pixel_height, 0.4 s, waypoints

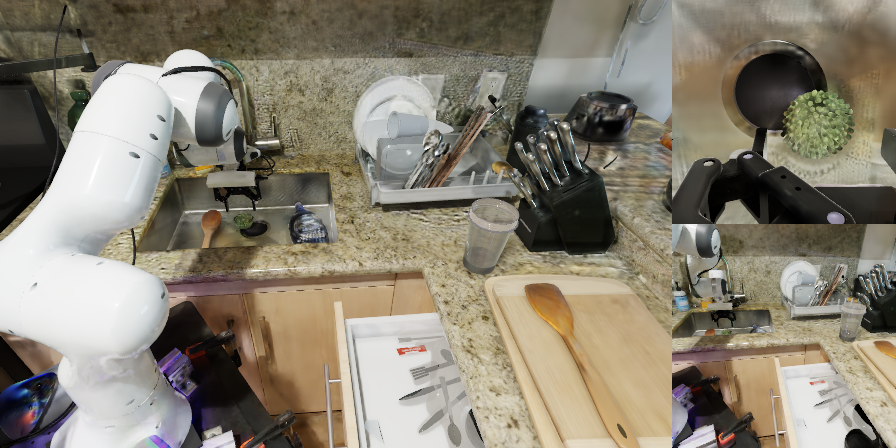R -310 711 1012, 0 100 0, -100 0 -5, 84. Camera 779, 0 61 80, 100 0 0

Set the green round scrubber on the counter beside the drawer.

R244222011499498500499
